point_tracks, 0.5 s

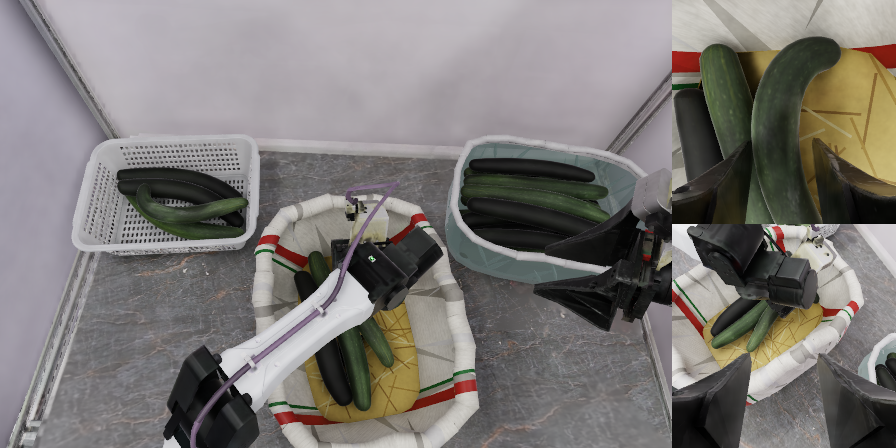R 241 49 518, -86 -21 47, 45 -77 46, 50. L 24 97 823, -24 -15 96, 97 -6 24, 44. Camera 888, 1 -49 -87
0: (681.6, 299.2, 0.462)
1: (544.5, 294.2, 0.502)
2: (558.9, 243.4, 0.535)
10: (371.2, 299.6, 0.708)
11: (367.0, 277.4, 0.830)
12: (332.3, 280.4, 0.815)

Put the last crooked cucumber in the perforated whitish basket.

0: (681.7, 299.2, 0.462)
1: (544.6, 294.5, 0.502)
2: (559.1, 243.2, 0.535)
10: (367.6, 299.0, 0.720)
11: (363.9, 279.4, 0.843)
12: (329.7, 281.8, 0.828)
